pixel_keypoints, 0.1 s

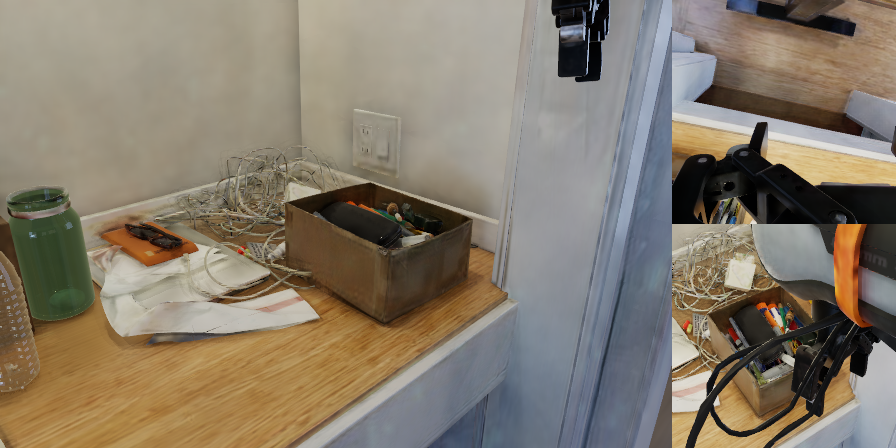R 215 -124 487, 3 99 16, -50 15 -85, 89. Camera 424, 0 -92 -39

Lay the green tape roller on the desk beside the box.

R714124588724310572688302603
